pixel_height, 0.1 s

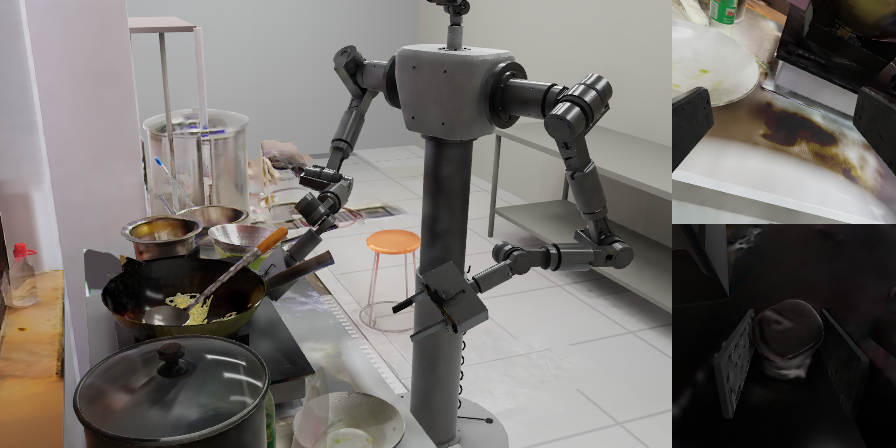R -246 837 1650, -71 70 -13, -19 -1 98, 35. L 167 780 1457, -89 37 -27, -41 -39 82, 81. Base. Head -15 48. Camera 969, 0 34 94, 100 0 0

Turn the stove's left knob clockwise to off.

R243306134500501500497 L407322189500500500498 B500500500 E500500
